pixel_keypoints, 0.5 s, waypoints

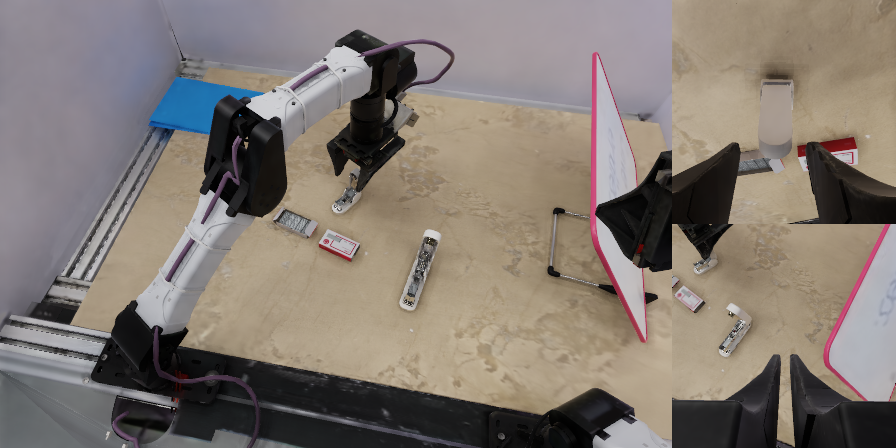R 279 -18 432, -15 -51 85, 99 -14 9, 7. L 32 -91 820, 3 52 86, 73 57 -37, 50. Camera 711, 0 -54 -84

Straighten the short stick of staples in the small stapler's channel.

R872585500766477501787472500 L500344404527414428501387427
